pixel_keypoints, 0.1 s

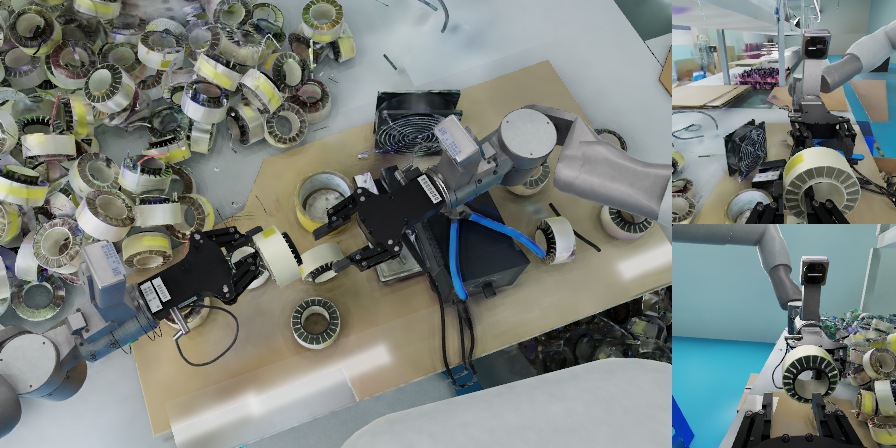R -3 26 665, -86 47 -19, -51 -80 31, 37. L -87 22 670, 86 -47 19, 51 80 -33, 17. Camera 832, 0 -37 -93

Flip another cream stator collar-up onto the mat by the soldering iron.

R586463501512570500485504502 L327604498428538501420516493
